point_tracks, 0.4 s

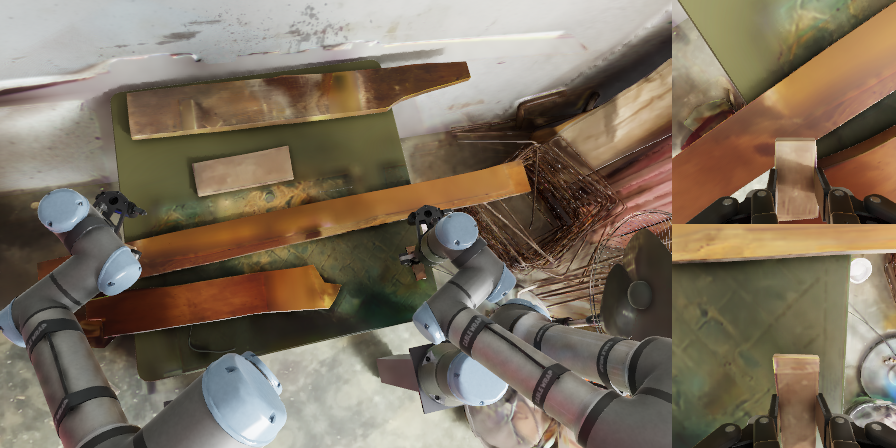R 212 96 1236, -10 28 96, 97 -17 15, 32. L -491 77 1084, -10 33 94, 94 34 -2, 33. Camera 1239, 10 -27 -96
0: (430.6, 250.7, 1.121)
1: (407.7, 262.7, 1.232)
2: (426.6, 259.1, 1.240)
10: (103.1, 242.2, 0.972)
11: (132.7, 261.5, 1.084)
12: (111.3, 253.8, 1.085)

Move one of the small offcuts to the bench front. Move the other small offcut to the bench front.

0: (430.5, 250.7, 1.121)
1: (413.5, 261.5, 1.234)
2: (420.9, 260.1, 1.237)
10: (118.5, 286.3, 0.963)
11: (138.8, 302.6, 1.072)
12: (133.6, 296.1, 1.076)
